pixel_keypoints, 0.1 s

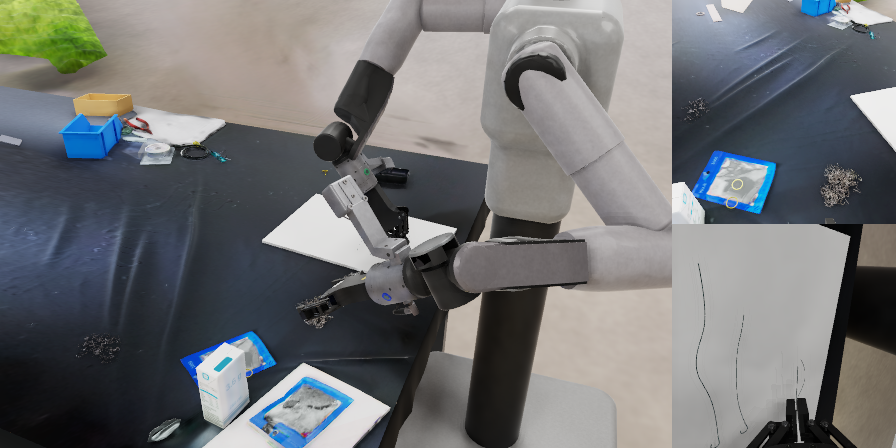R 141 38 1336, 56 80 22, 75 -38 -54, 1. L -21 111 980, -58 22 78, 67 -41 62, 70. Camera 758, -1 -86 -51

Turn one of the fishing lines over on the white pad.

R530466512563533509568528511
